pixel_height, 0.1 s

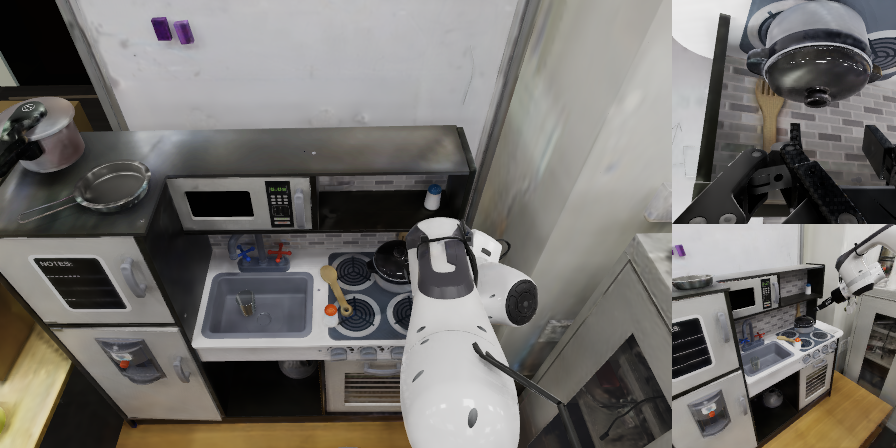R 175 783 628, -27 62 74, -94 1 -35, 49. Camera 940, -1 73 68, 100 1 0

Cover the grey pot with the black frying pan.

R420261159501500501501
